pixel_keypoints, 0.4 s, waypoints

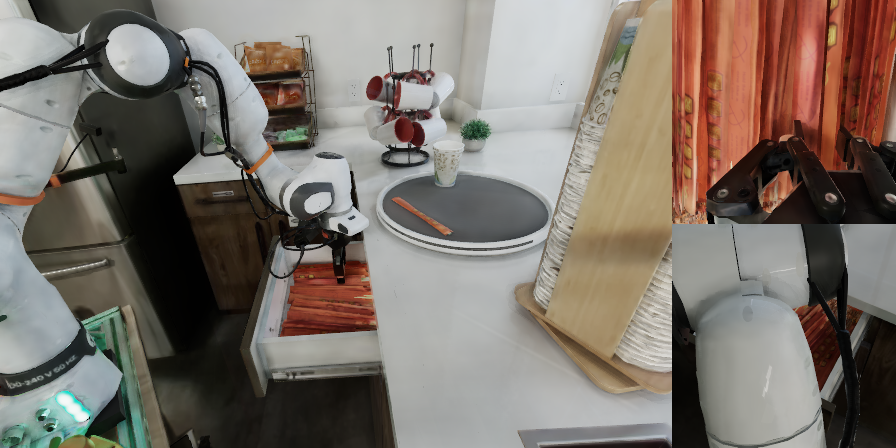R 15 143 917, 9 87 48, 4 -48 88, 35. Camera 456, -8 -86 -50

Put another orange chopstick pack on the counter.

R502524504505582521504575488
